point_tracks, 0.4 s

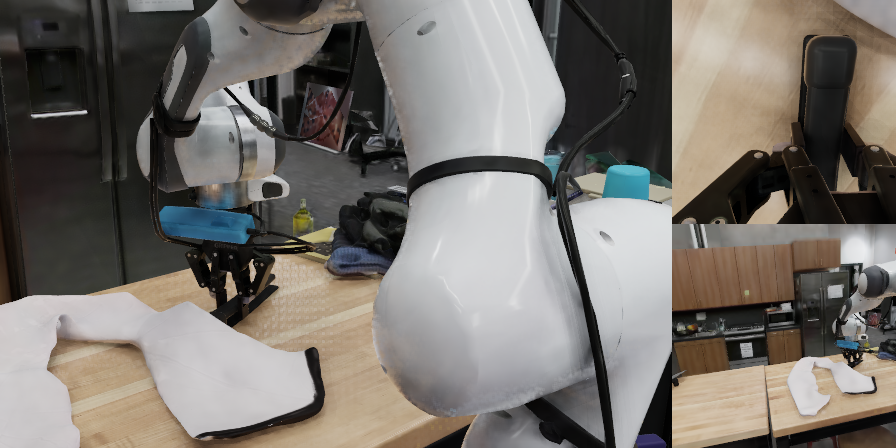R -153 126 1133, 2 95 30, -93 -10 35, 32. Camera 488, 0 -95 -31
0: (227.9, 231.8, 1.097)
1: (248.1, 311.2, 1.124)
2: (217.3, 306.5, 1.142)

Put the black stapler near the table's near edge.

0: (228.7, 215.6, 1.087)
1: (238.8, 294.4, 1.120)
2: (226.7, 292.6, 1.127)
